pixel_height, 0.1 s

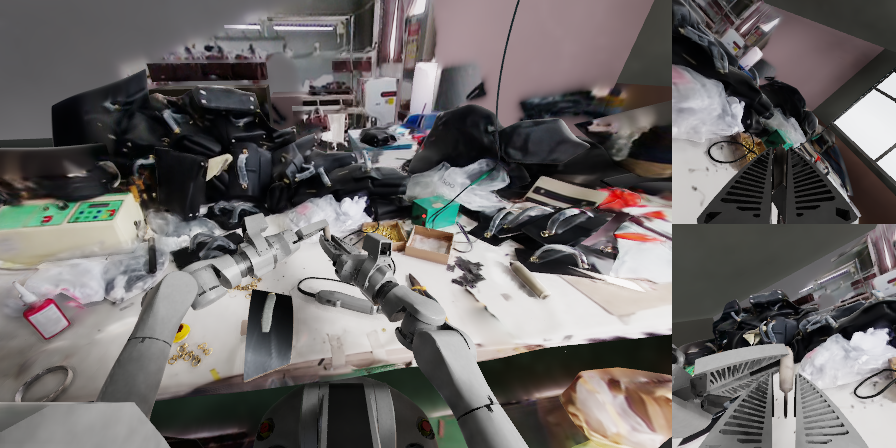R -25 419 617, -53 3 85, 80 36 48, 28. L -43 394 648, 69 4 72, 50 -75 -43, 17. Base. Camera 581, 0 51 86, 100 1 0

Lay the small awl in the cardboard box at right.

R329239162500500500489 L322226187500500500493 B500500500
